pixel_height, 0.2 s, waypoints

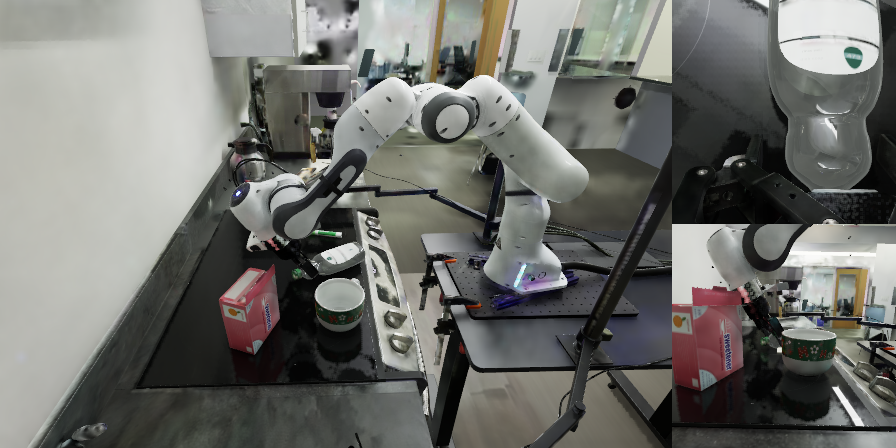R -76 650 846, 43 85 28, 55 -1 -83, 85. Camera 670, 0 50 87, 100 0 0

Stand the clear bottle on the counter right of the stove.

R312270021499502502500
